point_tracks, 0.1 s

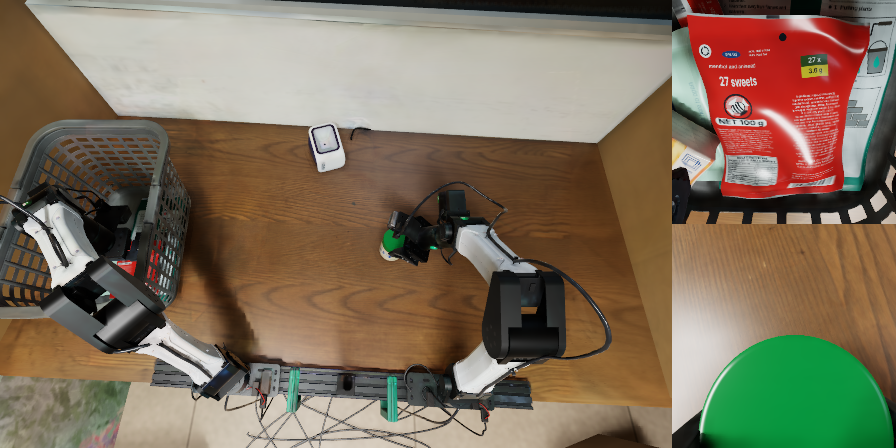R 160 50 901, -62 14 77, 30 -87 40, 68. L -501 76 801, -2 41 91, 100 -5 4, 97. Camera 908, 2 -40 -92
0: (434.2, 238.1, 0.809)
1: (392.2, 257.7, 0.884)
2: (399.7, 228.4, 0.919)
10: (91.7, 237.1, 0.691)
11: (149.5, 254.9, 0.803)
12: (99.1, 257.4, 0.799)

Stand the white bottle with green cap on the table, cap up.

0: (434.2, 237.9, 0.809)
1: (390.8, 262.6, 0.878)
2: (400.8, 223.5, 0.924)
10: (91.7, 237.1, 0.691)
11: (149.6, 254.9, 0.803)
12: (99.0, 257.4, 0.799)
